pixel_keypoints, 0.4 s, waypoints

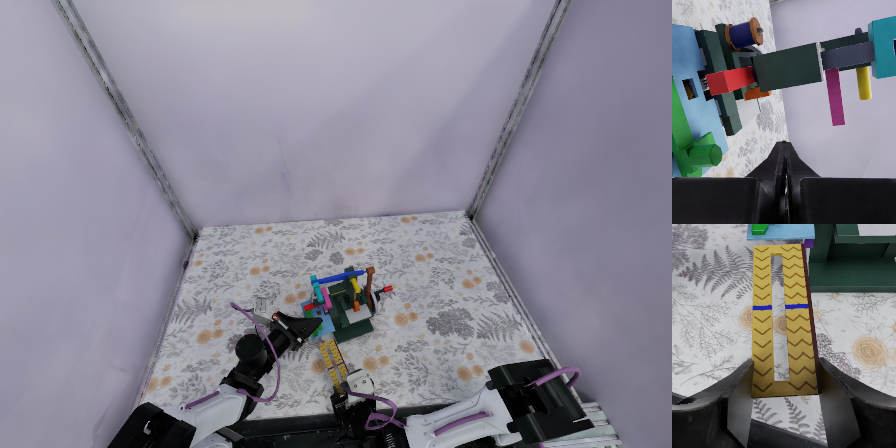R 20 393 711, -35 -46 82, 93 -27 25, 45. L -52 252 766, 60 -54 58, 23 -58 -78, 0. Camera 879, -2 -70 -72

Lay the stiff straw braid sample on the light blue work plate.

R530816505506740512513734494 L451688498482629494481632495
